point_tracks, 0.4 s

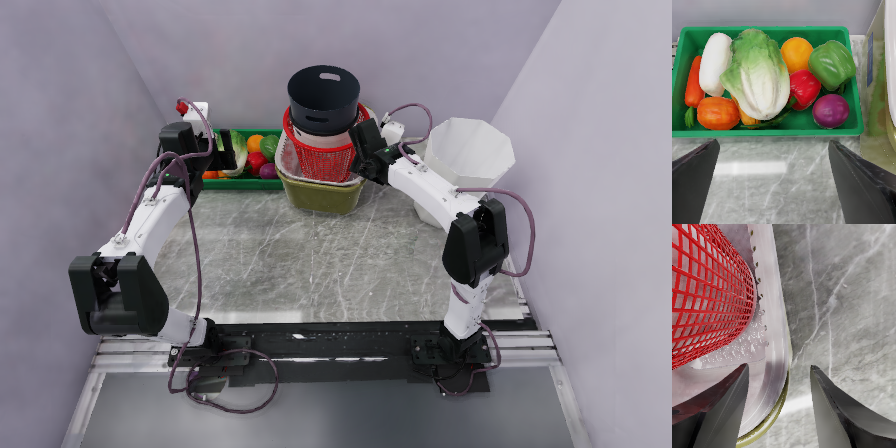R 95 -157 879, 13 -28 95, 92 40 0, 51. L -322 -193 816, -3 -61 79, 100 -1 3, 89. Camera 864, 2 -51 -86
0: (367.8, 174.8, 0.765)
1: (357.7, 164.4, 0.880)
2: (380.3, 174.2, 0.879)
10: (200.2, 173.1, 0.721)
11: (235.6, 151.5, 0.818)
12: (194.1, 151.5, 0.814)

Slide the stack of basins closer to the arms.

0: (368.5, 173.3, 0.785)
1: (357.2, 162.4, 0.898)
2: (379.5, 171.8, 0.900)
10: (200.3, 173.2, 0.721)
11: (235.6, 151.6, 0.818)
12: (194.1, 151.6, 0.815)
